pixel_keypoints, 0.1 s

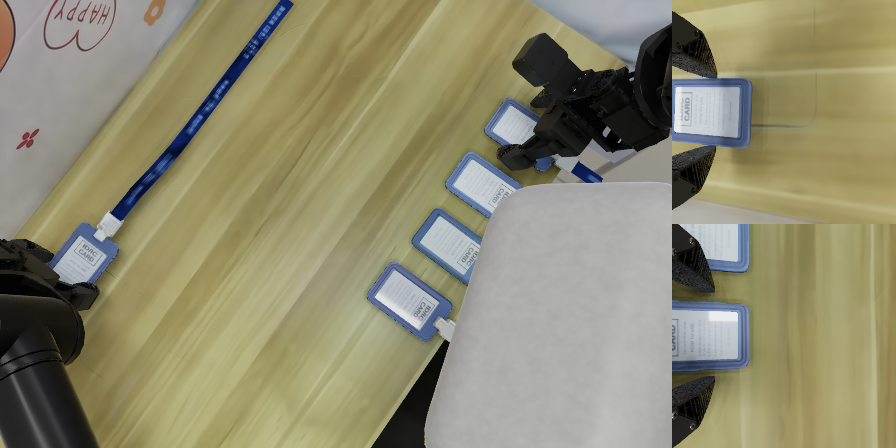R 266 -142 1048, -28 -6 96, 58 -80 12, 82. L -367 67 981, 11 2 99, -82 -56 10, 68. Camera 1020, 0 -15 -99

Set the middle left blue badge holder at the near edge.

R725347500658400500698315500 L186576490212544490256592492
